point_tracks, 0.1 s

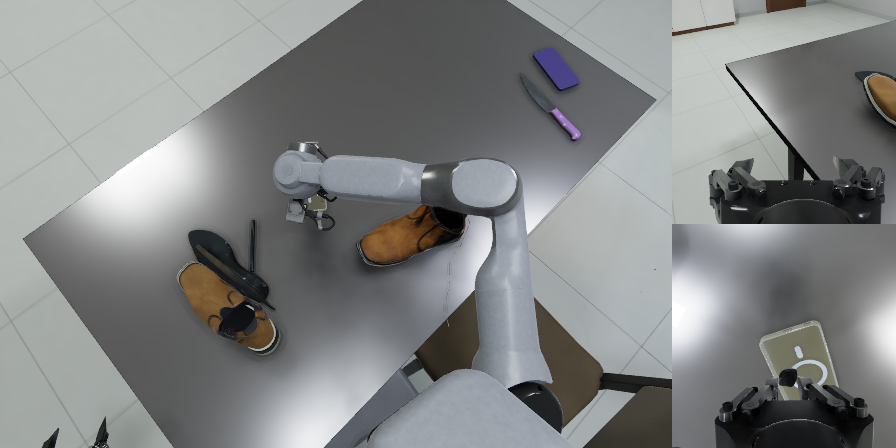R -54 -87 1174, 7 2 100, -98 -17 7, 20. L -498 394 888, -17 -49 85, 98 -20 8, 88. Camera 1104, 0 -39 -92
0: (309.1, 185.3, 1.054)
1: (322.8, 191.7, 1.173)
2: (307.5, 189.0, 1.176)
10: (60.2, 486.1, 0.786)
11: (109.2, 419.0, 0.893)
12: (52.9, 432.3, 0.884)

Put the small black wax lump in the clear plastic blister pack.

0: (308.8, 190.1, 1.075)
1: (318.4, 195.3, 1.194)
2: (311.0, 194.0, 1.195)
